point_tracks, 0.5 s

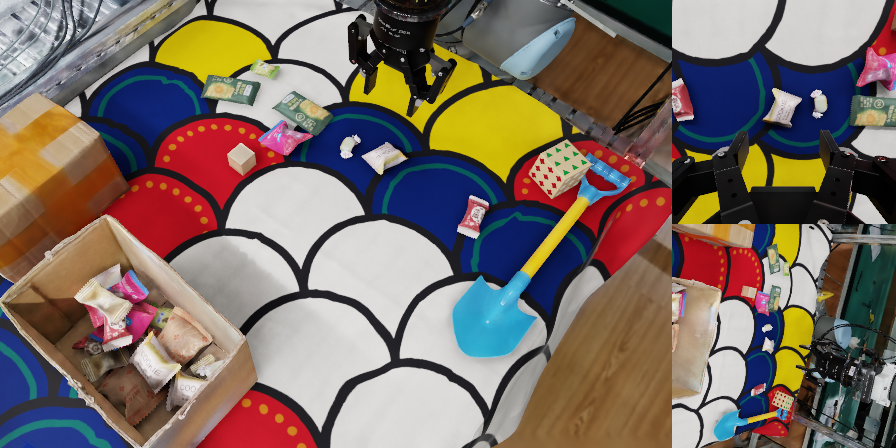R 75 -172 770, -5 50 86, -83 -50 24, 64. Camera 744, 4 -49 -87
0: (404.9, 26.1, 0.666)
1: (417.8, 111.3, 0.760)
2: (365.0, 83.6, 0.780)

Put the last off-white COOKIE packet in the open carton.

0: (401.7, 73.4, 0.741)
1: (409.4, 149.7, 0.831)
2: (372.7, 113.6, 0.862)
